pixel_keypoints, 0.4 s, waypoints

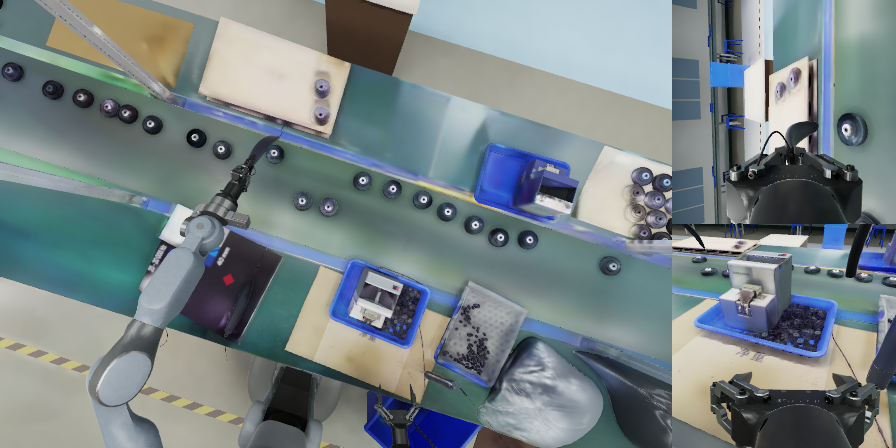R 207 557 959, 2 -79 62, 100 4 1, 103. L -268 -215 891, 30 -82 49, -15 46 87, 10. Camera 1082, 0 -5 -100

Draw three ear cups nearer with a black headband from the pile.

L401441504419402498418397508
